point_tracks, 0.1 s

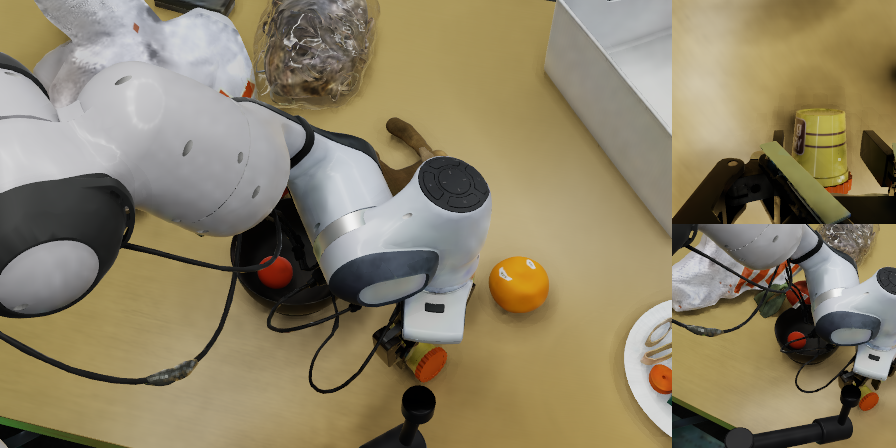R 101 151 1239, -3 56 83, 77 -51 38, 56. Camera 1124, 0 -59 -81
0: (427.8, 297.4, 1.140)
1: (394.3, 363.0, 1.225)
2: (439.4, 328.7, 1.253)

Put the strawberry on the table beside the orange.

0: (428.3, 265.0, 1.086)
1: (394.2, 337.1, 1.170)
2: (440.4, 300.7, 1.200)
